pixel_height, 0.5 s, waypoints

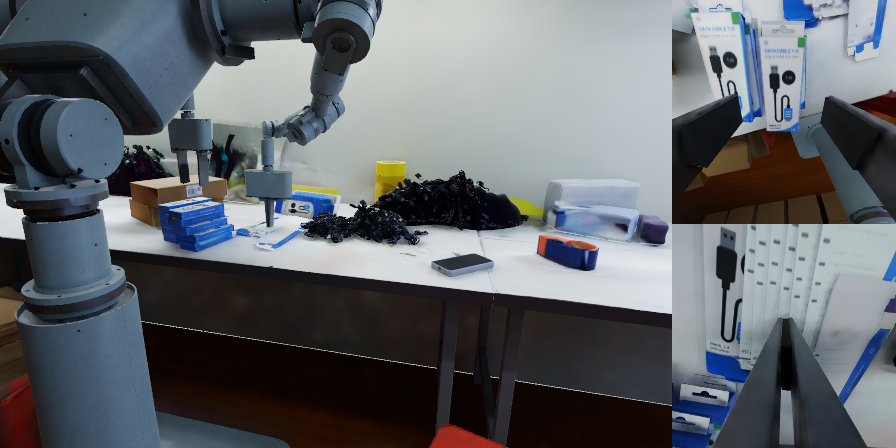R -221 353 1305, -1 100 0, 97 1 -25, 0. L -412 186 1163, 1 100 1, 82 0 -57, 80. Camera 382, 0 26 96, 100 0 0

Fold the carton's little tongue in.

R271223029499500499500 L194180196500500500501
